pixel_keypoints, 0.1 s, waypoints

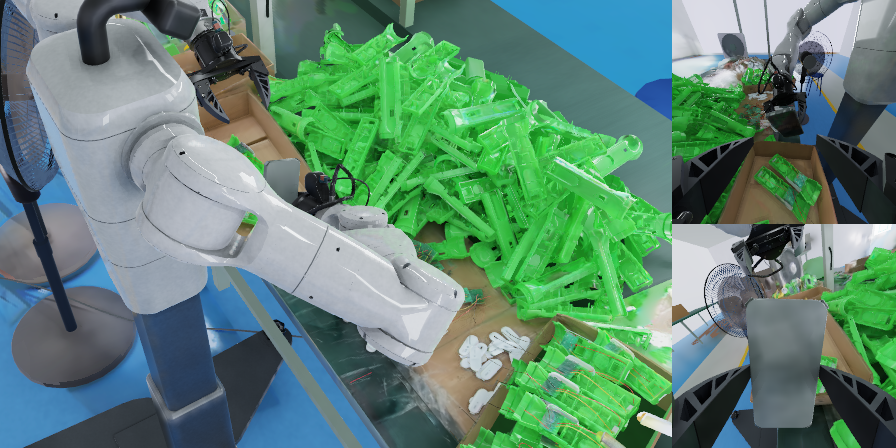R -101 -41 1427, -57 -30 76, 82 -16 55, 74. L -170 -214 1440, 48 85 -23, -85 38 -37, 88. Camera 1141, 0 -70 -71

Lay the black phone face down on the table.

R467516492426539509452532492 L383255501384346500436316501
